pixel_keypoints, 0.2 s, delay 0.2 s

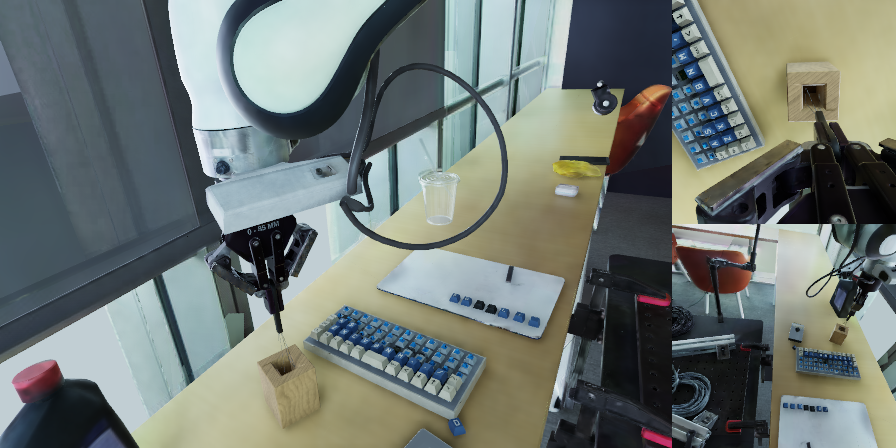R -76 93 495, 9 91 41, -85 29 -43, 8. Camera 450, -9 -91 -41

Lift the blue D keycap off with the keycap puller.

R422496515446623510431633516
